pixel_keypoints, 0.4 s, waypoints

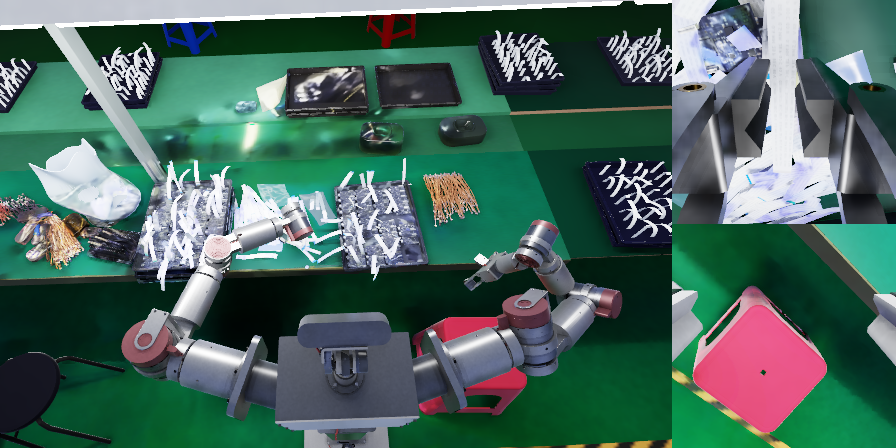R 474 168 1268, -2 24 97, 73 -66 18, 82. L -194 50 1485, -15 27 95, -51 80 -31, 13. Camera 1344, -2 -52 -85

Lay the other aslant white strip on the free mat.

R653567500628588500648558500 L437521487434542484435534483
